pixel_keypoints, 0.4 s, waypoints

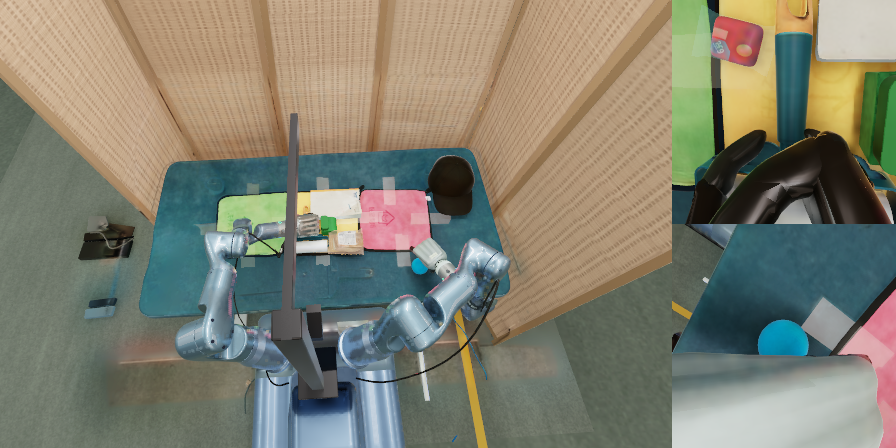R 317 134 1284, -3 47 88, -59 -72 37, 80, tips -17 84 128, -25 150 137, -35 86 99, -47 84 79, -64 80 72. L -119 14 1387, -19 33 92, 98 3 19, 29, tips 26 96 108, 50 125 129, 46 83 83, 57 81 65, 70 83 52. Camera 1265, 0 -49 -87

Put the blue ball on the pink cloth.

R594539516596576513576541516t500501499i500499500 L456479450462497456446496454t500500500i500499500
